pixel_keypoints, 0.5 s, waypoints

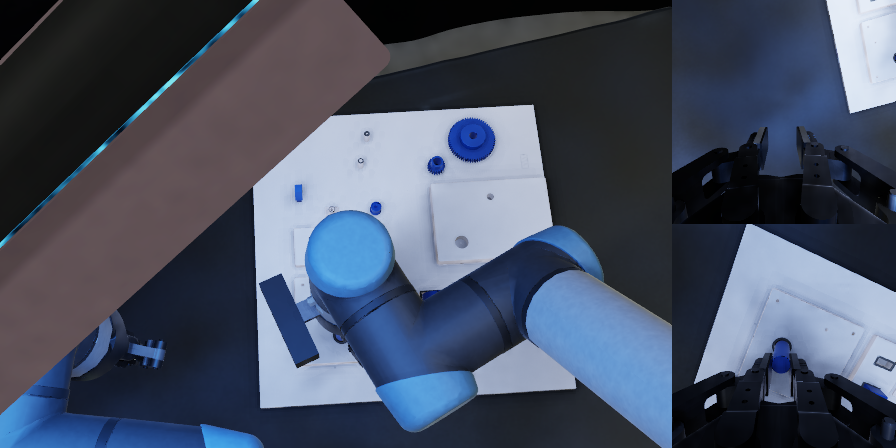R 12 118 1008, 0 33 94, -43 -85 30, 15. L -220 127 867, 2 23 97, 98 18 -6, 27. Camera 1058, 0 -33 -94

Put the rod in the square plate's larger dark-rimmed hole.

R511612501515660504506639499 L247669500307695500258680500
